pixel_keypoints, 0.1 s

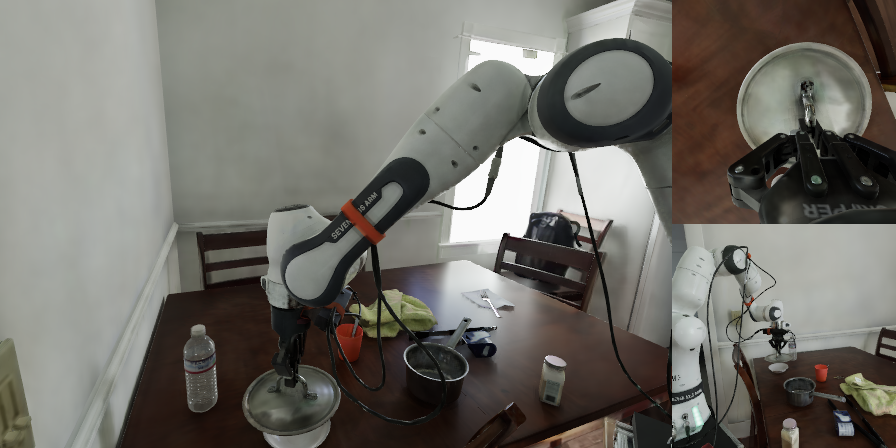R -88 308 659, -2 98 21, -22 20 -95, 13. Camera 581, 3 -98 -22

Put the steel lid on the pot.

R465643513467720503463729522
